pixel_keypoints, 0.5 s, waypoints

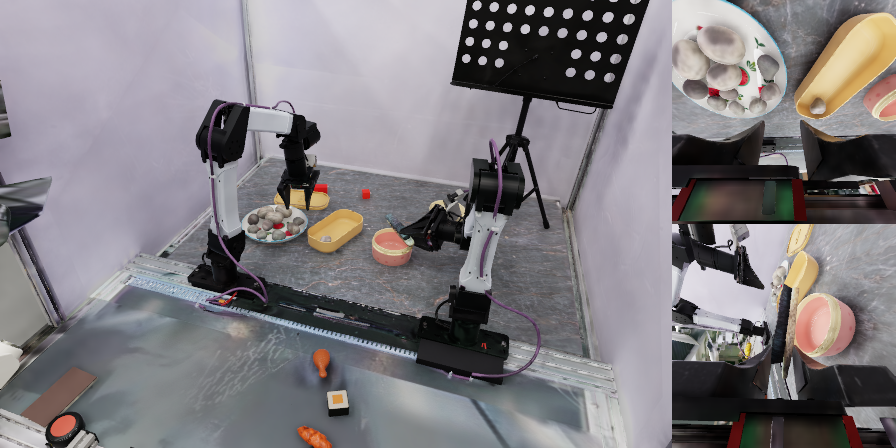R 192 25 1240, -79 -18 58, 36 63 69, 32. L -111 -55 1344, 8 79 61, 98 5 -20, 55. Camera 817, 0 -83 -56

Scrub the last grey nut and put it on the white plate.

R612527500570511509572518491 L493440494507501481478499472
